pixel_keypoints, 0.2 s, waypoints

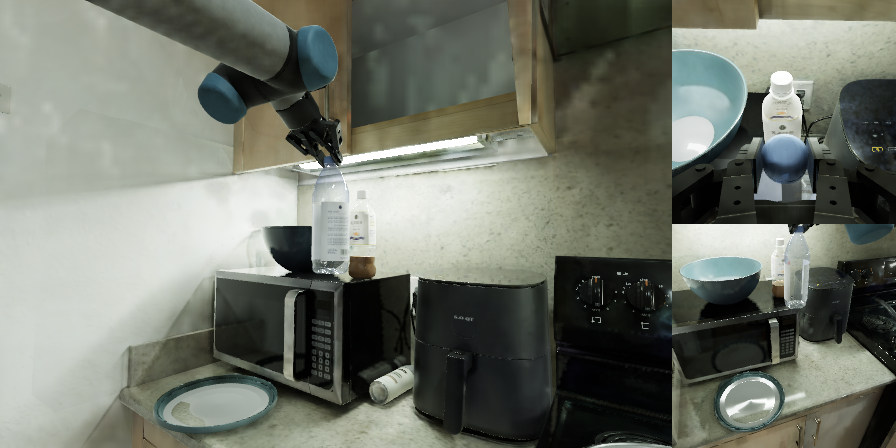R -14 -144 775, 47 63 62, 81 -2 -59, 30. Camera 368, 1 -100 5

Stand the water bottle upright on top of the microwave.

R467341523492407509499406532
